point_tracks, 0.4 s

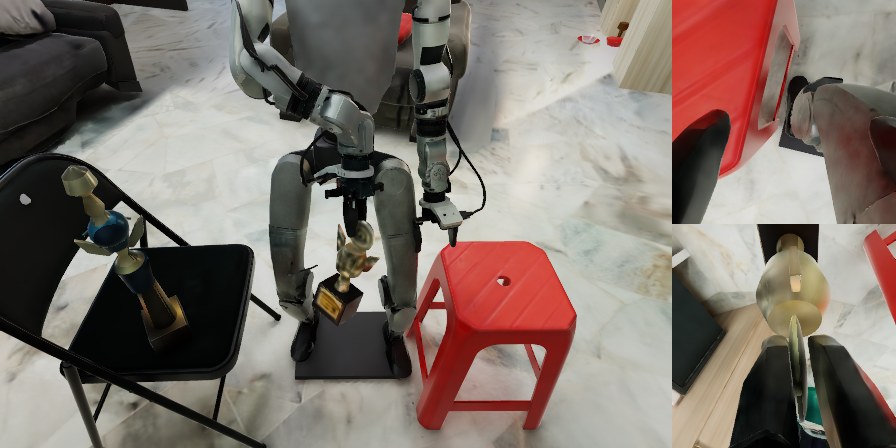R 38 8 750, 2 96 29, 72 -22 66, 10. L 230 46 965, 10 93 36, -97 17 -16, 75. Camera 798, -1 -73 -68
0: (356.5, 162.2, 0.715)
1: (351.1, 230.5, 0.740)
2: (362.4, 226.8, 0.760)
10: (434.3, 194.7, 0.922)
11: (415.9, 247.6, 0.957)
12: (454.2, 240.3, 0.972)

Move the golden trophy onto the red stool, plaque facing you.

0: (356.1, 162.2, 0.713)
1: (351.0, 230.5, 0.737)
2: (358.3, 228.3, 0.751)
